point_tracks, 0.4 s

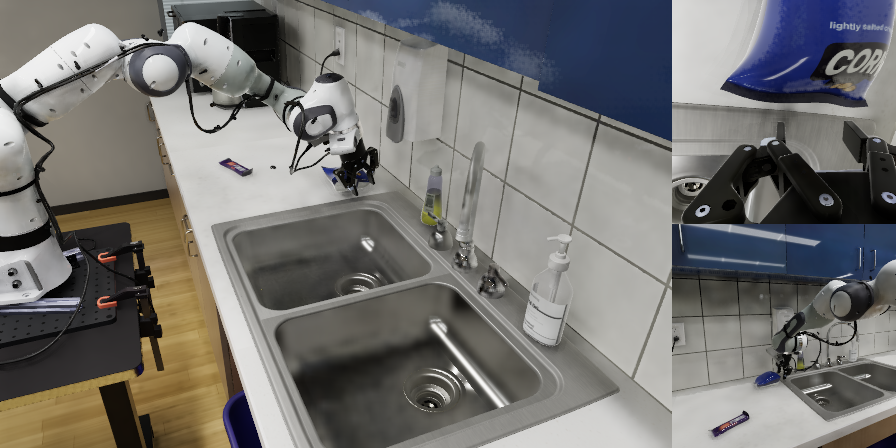R 78 -106 1525, 28 73 62, 79 -54 29, 57. Camera 701, 0 -87 -50
0: (352.5, 152.2, 1.450)
1: (352.8, 193.8, 1.514)
2: (373.8, 179.6, 1.536)

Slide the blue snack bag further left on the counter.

0: (344.9, 148.1, 1.495)
1: (345.7, 188.4, 1.560)
2: (365.7, 174.3, 1.583)
